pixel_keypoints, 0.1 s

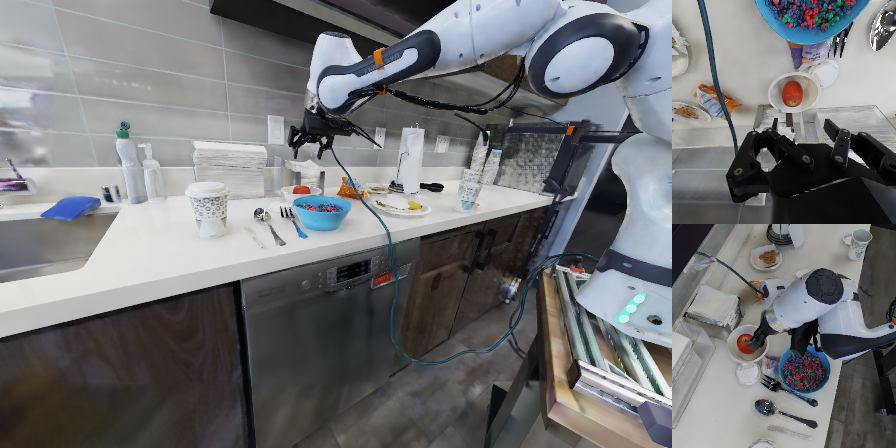R -99 -228 788, -28 63 72, -90 9 -43, 82. Camera 259, 8 -93 -36

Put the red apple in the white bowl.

R479351499483401498458399503
